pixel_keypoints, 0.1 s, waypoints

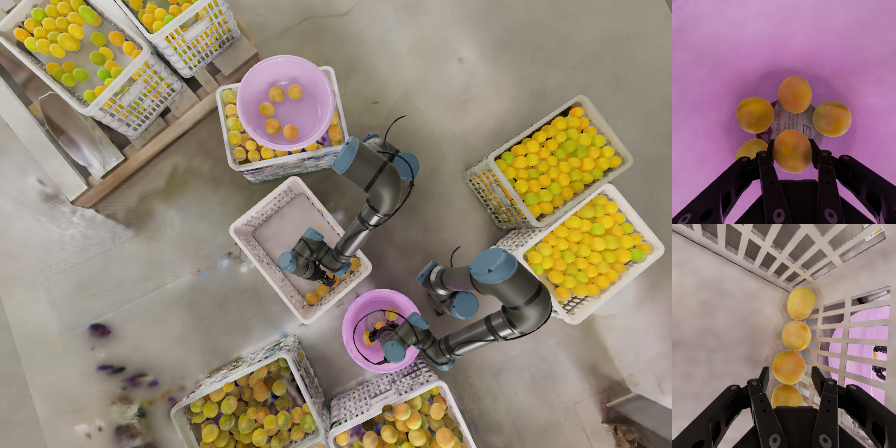R -32 244 1390, 51 33 79, 64 48 -61, 67. L 205 467 1376, -1 8 100, -93 36 -3, 52. Camera 1473, 1 -8 -100

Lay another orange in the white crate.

R477572504488572500497588506 L550666499542656500549652499
